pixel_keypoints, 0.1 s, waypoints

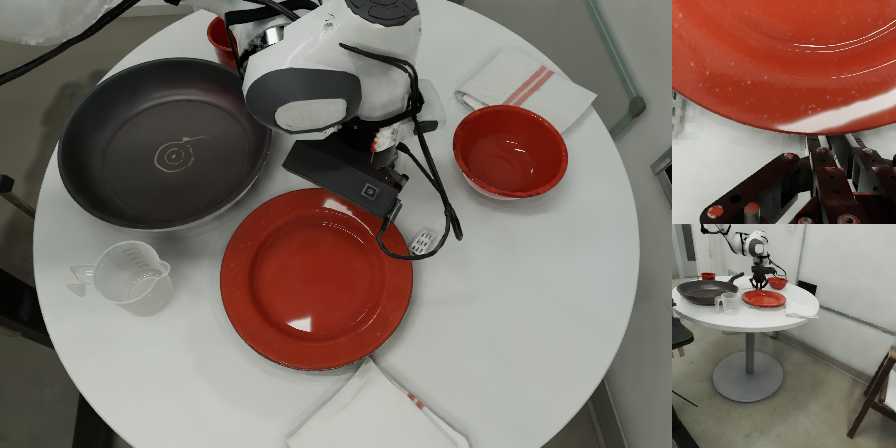R 37 -46 727, -1 46 89, -85 -47 23, 12. Camera 640, 1 -45 -89

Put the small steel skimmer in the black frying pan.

R535376499534453502522443497
